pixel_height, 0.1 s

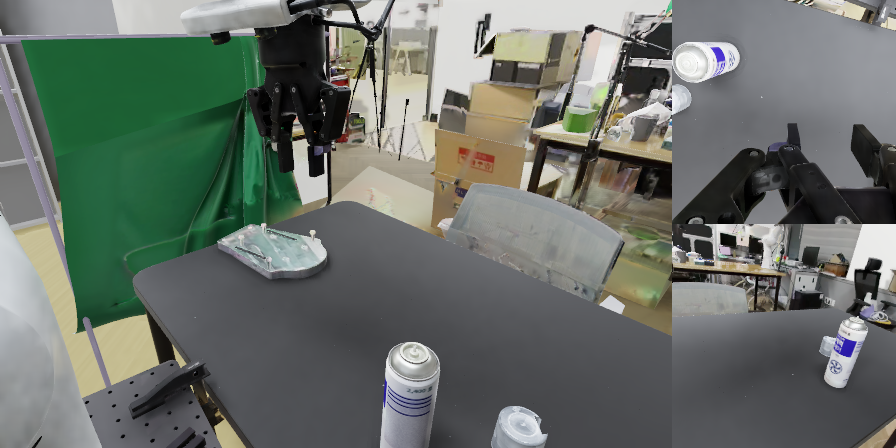R -43 153 475, 4 99 -10, -81 9 58, 44. Camera 506, 0 44 90, 100 0 0

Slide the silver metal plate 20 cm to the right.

R302168335501486502501
